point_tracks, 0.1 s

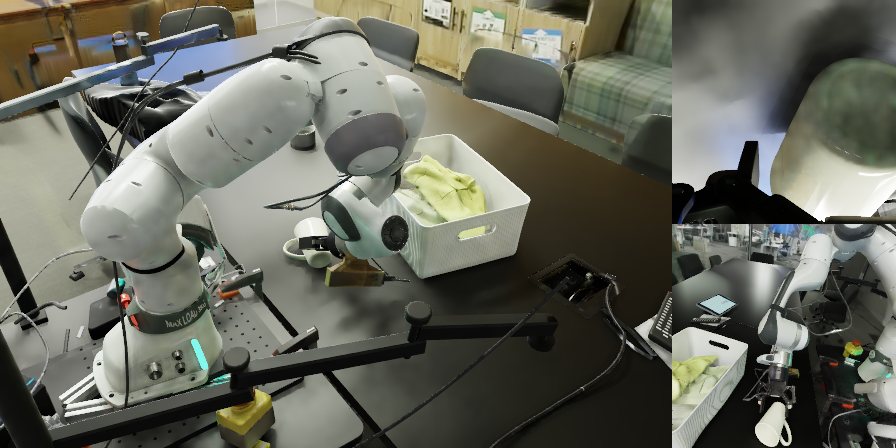R -40 55 1371, -45 12 89, -89 -4 -44, 89. Camera 879, 0 -82 -58
0: (342.2, 242.1, 1.264)
1: (339.7, 247.0, 1.395)
2: (299.3, 245.8, 1.346)

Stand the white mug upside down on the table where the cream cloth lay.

0: (338.3, 244.0, 1.261)
1: (335.8, 248.9, 1.392)
2: (295.2, 248.9, 1.342)
